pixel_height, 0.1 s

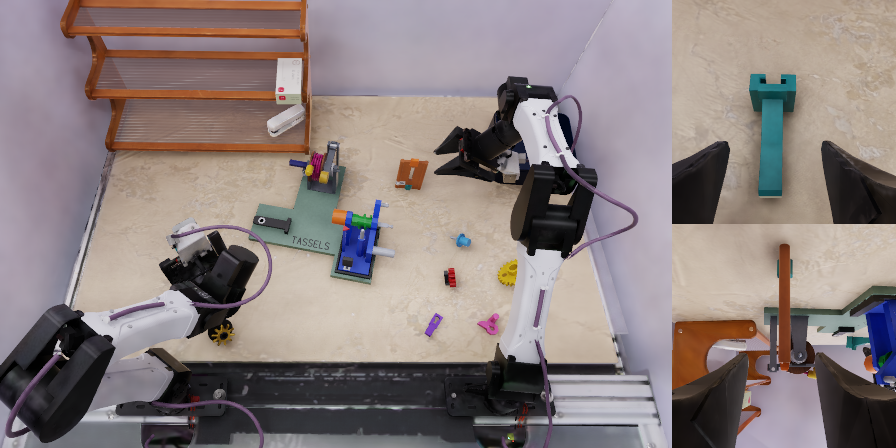R 242 858 629, -49 87 5, -9 0 -100, 49. L -276 906 410, -54 39 74, 81 -1 59, 69. Camera 966, 1 88 48, 100 -1 0

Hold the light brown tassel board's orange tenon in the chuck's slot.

R442162108500500500501 L196264056498501501501
